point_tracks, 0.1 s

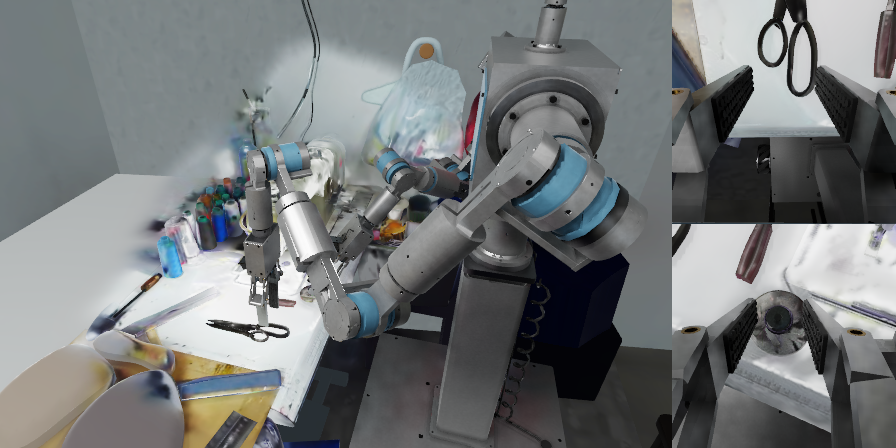R -58 155 1136, -60 72 35, -11 -51 85, 37. L -148 195 976, -2 84 55, 27 -52 81, 49. Camera 754, -1 -86 -52
0: (341.7, 252.0, 1.094)
1: (314.1, 291.5, 1.112)
2: (312.7, 277.6, 1.161)
10: (265.1, 269.9, 0.910)
11: (274.8, 301.8, 1.004)
12: (262.4, 323.1, 0.948)

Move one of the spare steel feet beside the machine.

0: (343.6, 244.4, 1.086)
1: (315.4, 284.8, 1.101)
2: (313.9, 269.9, 1.154)
10: (264.1, 269.2, 0.910)
11: (273.4, 301.2, 1.004)
12: (261.1, 322.2, 0.949)
